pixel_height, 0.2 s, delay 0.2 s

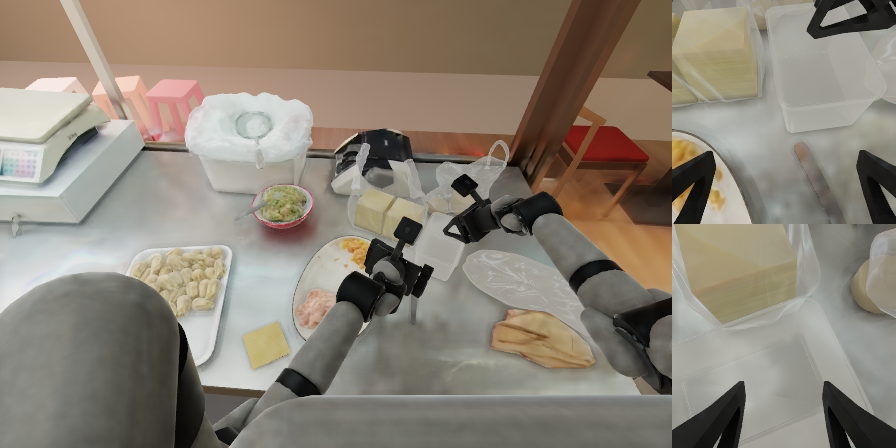R 291 590 577, -41 77 49, 77 1 64, 48. L 153 575 459, 50 52 69, 80 1 -59, 89. Base. Camera 681, 0 71 71, 100 0 0

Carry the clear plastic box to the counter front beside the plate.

R455229085500501498501 L415265095501496499500 B500500500
